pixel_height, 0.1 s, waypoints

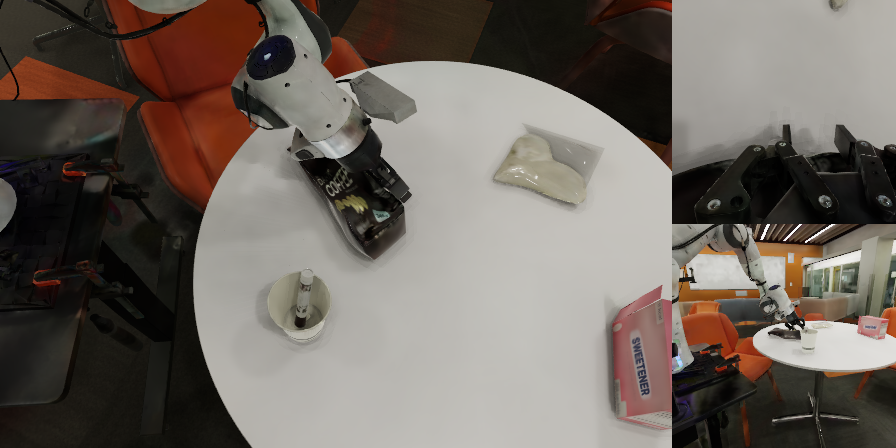R 111 692 452, 57 82 -3, 46 -34 -82, 49. Camera 723, 1 88 48, 100 -1 0

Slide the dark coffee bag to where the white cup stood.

R368200036500497502499
